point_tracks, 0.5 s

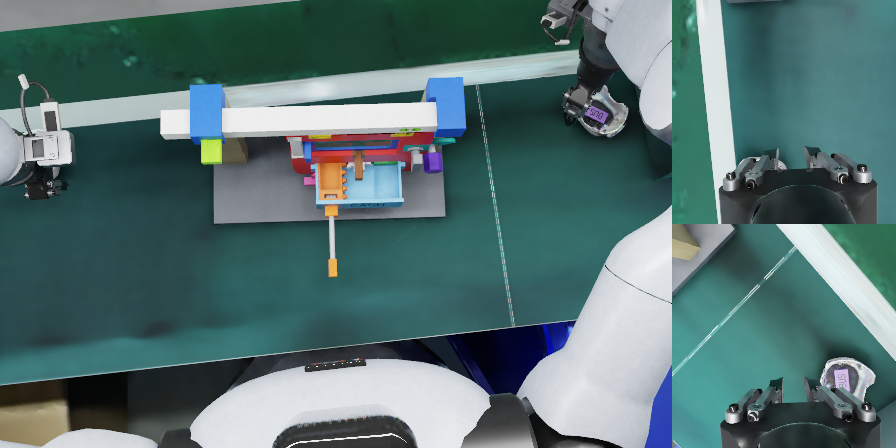R 371 -169 1225, 4 36 93, 57 -77 27, 24. L -414 -75 1189, 1 5 100, 10 99 -5, 30. Camera 1273, 0 -17 -99
0: (592.9, 74.9, 1.113)
1: (565.6, 126.6, 1.218)
2: (579.5, 105.9, 1.231)
10: (32.8, 165.0, 1.069)
11: (65.4, 190.8, 1.188)
12: (62.8, 158.5, 1.190)

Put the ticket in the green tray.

0: (602.9, 60.8, 1.144)
1: (590.5, 108.7, 1.252)
2: (602.7, 85.3, 1.259)
10: (29.8, 133.4, 1.121)
11: (37.7, 167.4, 1.233)
12: (42.0, 136.6, 1.240)
